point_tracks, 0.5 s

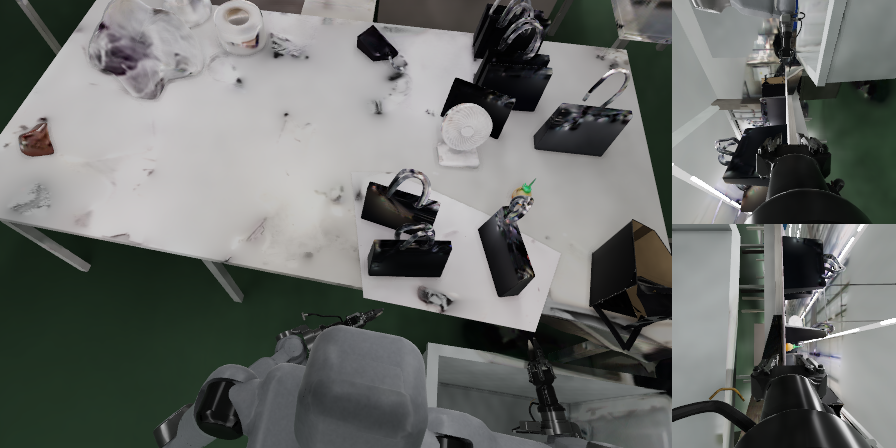R 591 358 1240, -6 -89 44, 1 -44 -90, 34. L 134 272 1277, 91 -36 18, -1 44 90, 34. Camera 1269, 0 -44 -90
0: (543.9, 385.7, 1.187)
1: (528.7, 344.7, 1.264)
2: (536.5, 341.4, 1.216)
10: (344.0, 327.6, 1.255)
11: (378.5, 314.1, 1.301)
12: (380.3, 309.7, 1.253)

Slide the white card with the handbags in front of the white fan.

0: (544.3, 385.8, 1.187)
1: (528.9, 344.8, 1.264)
2: (536.9, 341.4, 1.215)
10: (344.6, 328.0, 1.253)
11: (379.1, 314.6, 1.300)
12: (381.0, 310.1, 1.250)
